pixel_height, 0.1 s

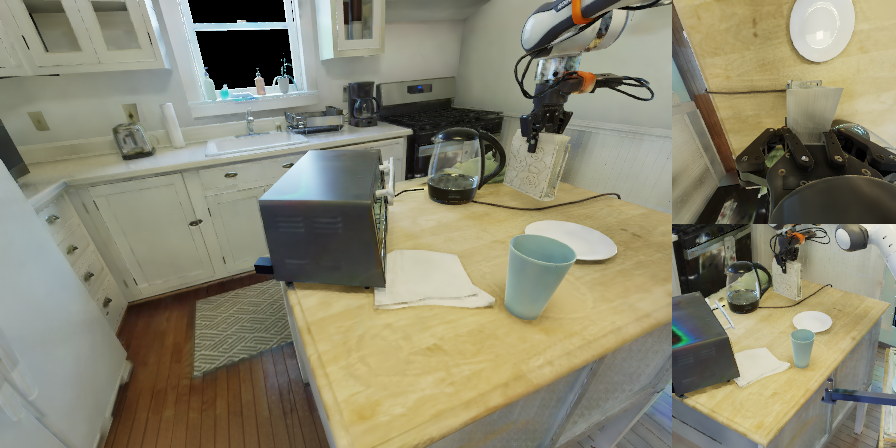R 553 227 804, 1 100 -5, -98 0 -18, 41. Camera 400, -3 47 88, 100 7 0

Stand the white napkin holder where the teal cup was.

R542141193499500500460
